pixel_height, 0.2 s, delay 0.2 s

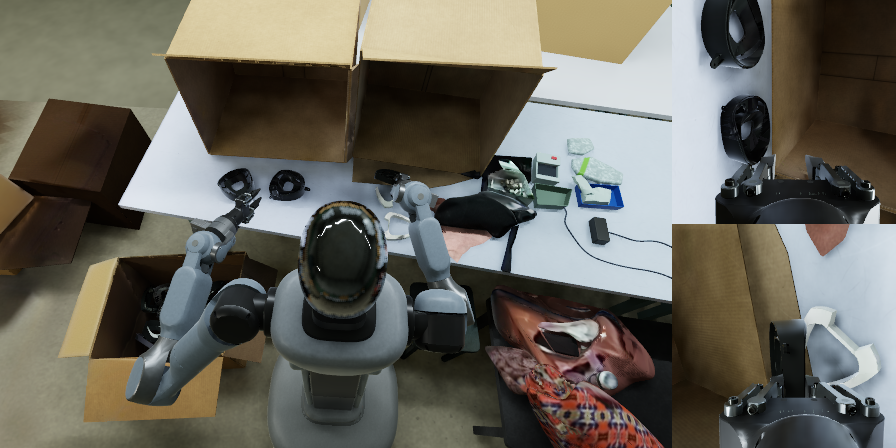R 228 1145 774, -5 73 68, -29 64 -71, 21. L -248 1072 669, 38 39 84, 2 -91 41, 34. Camera 1242, 1 89 46, 100 -1 0

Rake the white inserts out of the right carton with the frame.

R382196099499499502479 L259195170500500500501
